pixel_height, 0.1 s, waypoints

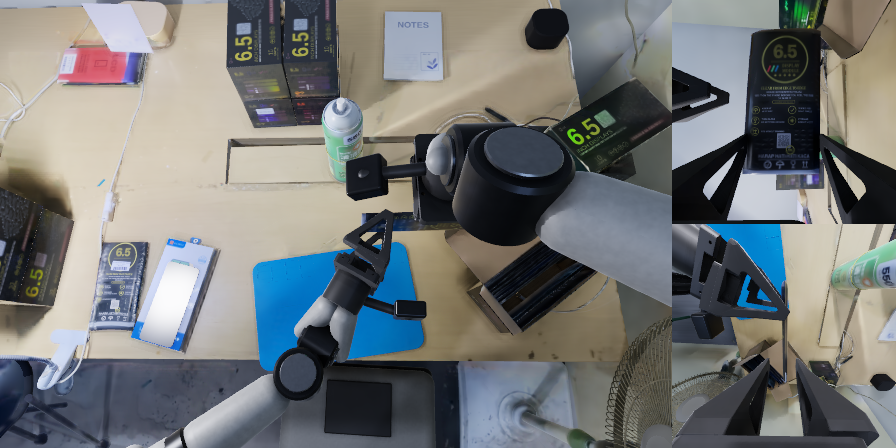R 106 482 171, 0 100 0, -1 0 100, 32. L 51 566 164, 50 4 86, 1 100 -5, 83. Camera 750, -3 96 29, 100 4 0

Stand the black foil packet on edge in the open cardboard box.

R431204268500501499501 L384228185500499500487
